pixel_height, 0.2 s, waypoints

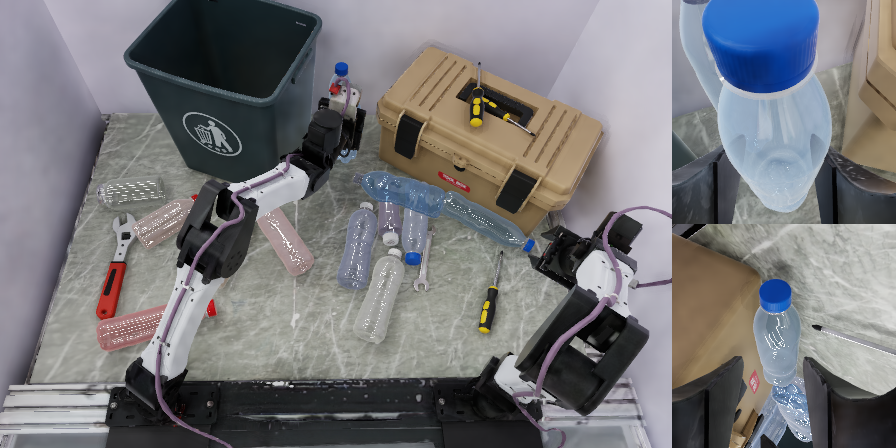R 454 861 469, 12 85 52, -49 51 -71, 47. L 50 814 772, 33 16 93, 94 1 -33, 50. Camera 957, 2 85 52, 100 -3 0

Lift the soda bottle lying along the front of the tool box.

R545251086497503497501 L347120138499502501459
